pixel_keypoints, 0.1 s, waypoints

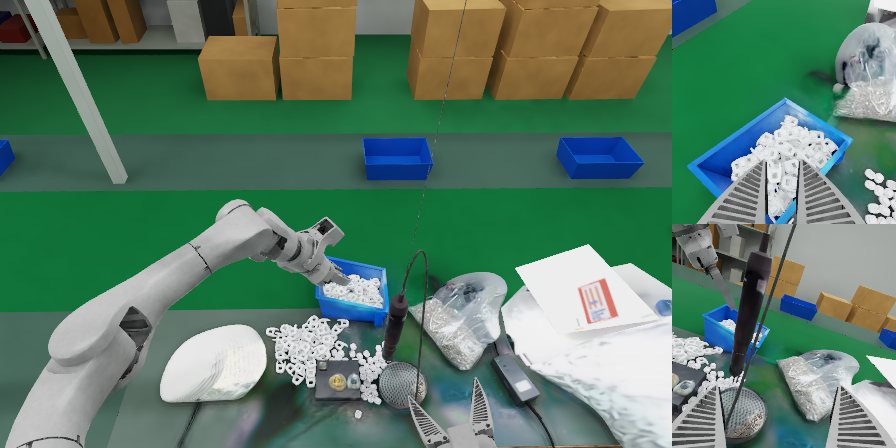R 209 328 811, -4 -39 92, 95 -30 -9, 119. L 15 130 1048, 45 34 83, 61 57 -56, 32. Camera 984, 1 -70 -72

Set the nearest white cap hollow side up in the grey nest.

L482564495511596491499572496
